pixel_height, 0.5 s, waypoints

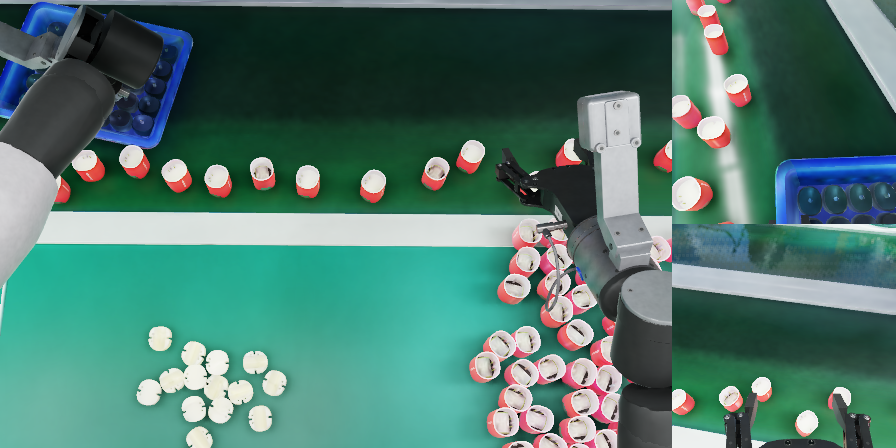R 229 710 318, -11 57 81, 99 -1 14, 70. L -361 827 421, -56 82 13, 22 0 97, 23. Camera 851, 1 95 32, 100 -1 0

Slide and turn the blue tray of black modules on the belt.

L040117024499499499477
